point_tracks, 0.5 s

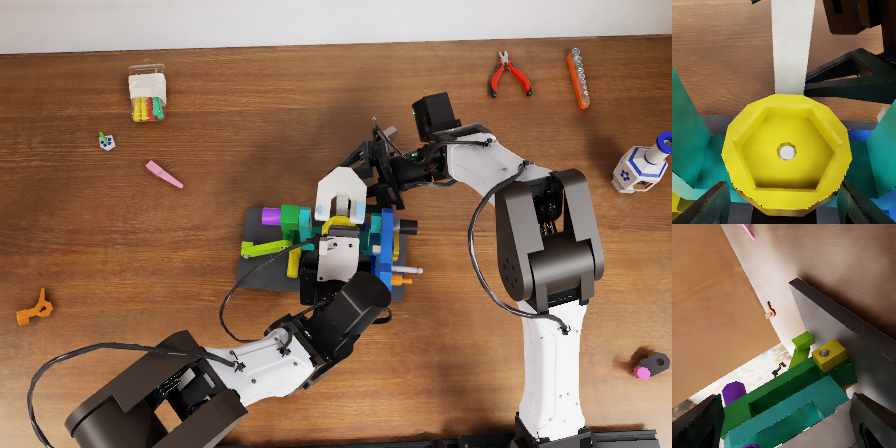R 10 -56 909, -94 26 21, 33 66 68, 63. L 3 43 878, 4 -60 80, 100 4 -2, 53. Camera 906, 1 -36 -93
0: (414.1, 169.1, 0.884)
1: (333.6, 171.0, 0.881)
2: (350.0, 207.1, 0.937)
10: (334.3, 306.5, 0.782)
11: (361.2, 252.2, 0.877)
12: (314.6, 250.2, 0.879)

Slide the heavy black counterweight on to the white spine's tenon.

0: (414.1, 169.1, 0.885)
1: (333.5, 170.8, 0.881)
2: (350.0, 207.1, 0.938)
10: (329.4, 321.8, 0.775)
11: (357.9, 268.9, 0.873)
12: (310.9, 265.4, 0.875)
